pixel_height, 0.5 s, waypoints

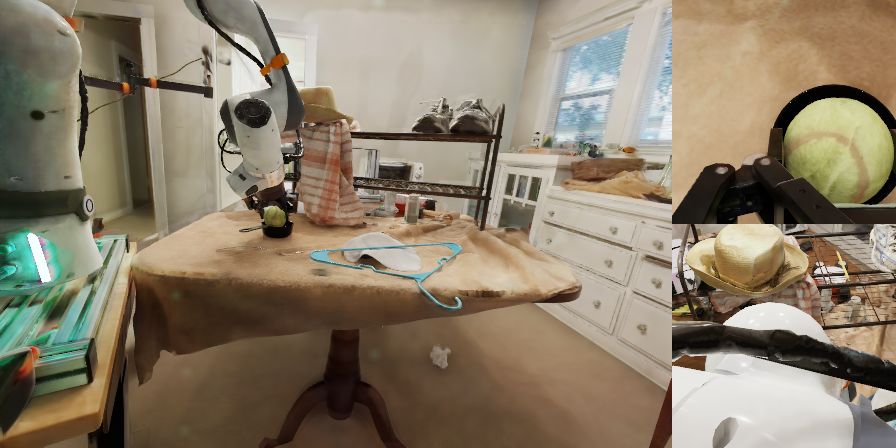R -159 193 845, 0 73 68, 100 1 -2, 63. Camera 256, 1 24 97, 100 -6 0

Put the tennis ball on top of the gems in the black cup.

R277214068504497499460
